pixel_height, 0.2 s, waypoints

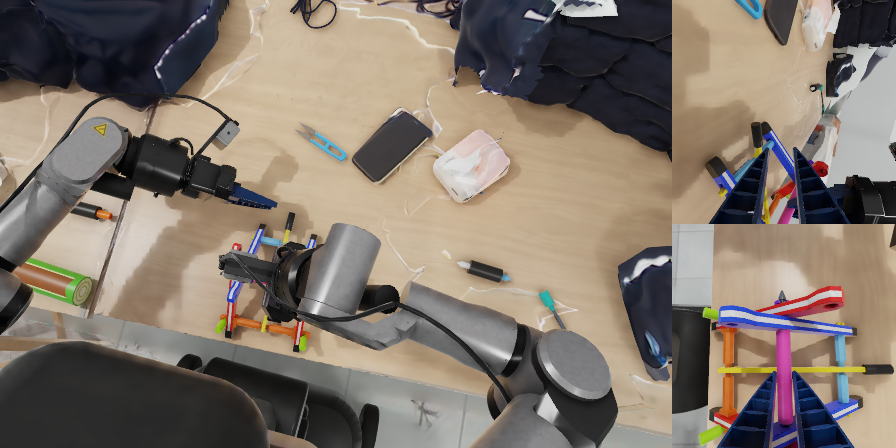R -107 822 85, -42 91 9, 20 0 98, 15. L -122 818 220, 87 46 -18, 45 -89 -12, 23. Camera 911, 0 98 22, 100 0 0

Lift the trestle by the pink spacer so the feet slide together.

R274282089500500500511 L267205093500500500499
